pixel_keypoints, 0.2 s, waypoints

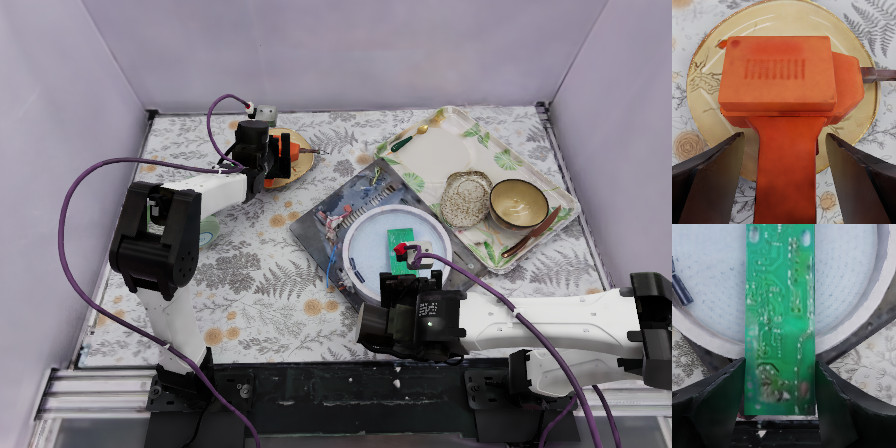R 138 141 772, 6 -33 94, 99 -6 -9, 54. L -160 -152 987, 5 -43 90, 100 6 -3, 65. Camera 847, -2 -51 -86

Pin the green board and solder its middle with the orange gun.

R580666500557612499588609501 L422406468442371461423370460
